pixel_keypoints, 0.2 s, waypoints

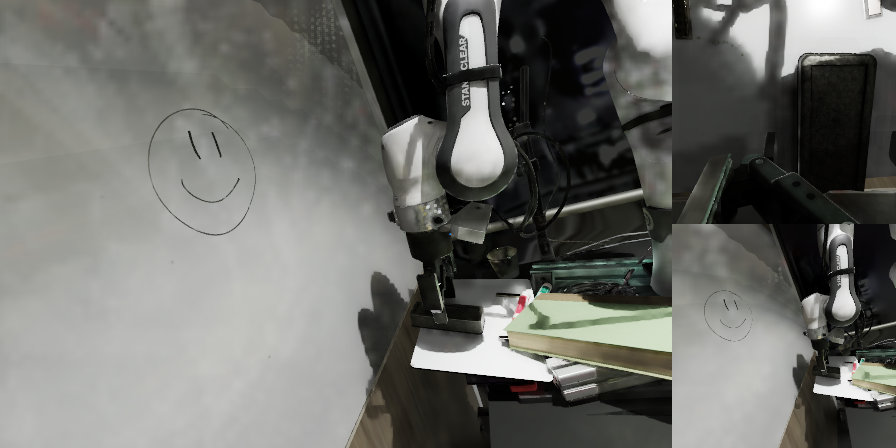R 206 158 625, 29 93 22, -46 34 -82, 83. Camera 419, -39 -90 -18

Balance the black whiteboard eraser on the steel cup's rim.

R595543500615611497604654505
